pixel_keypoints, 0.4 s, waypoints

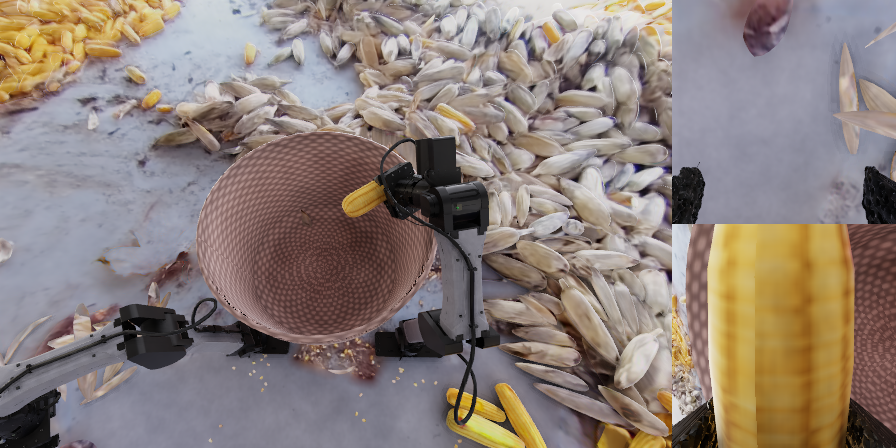R 107 -81 659, -39 -18 90, 40 85 35, 52. L -593 415 599, -23 61 76, -48 -75 46, 78. Camera 954, -2 -51 -86

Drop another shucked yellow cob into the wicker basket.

R581453498539417491554475505 L182789500217763498218833503
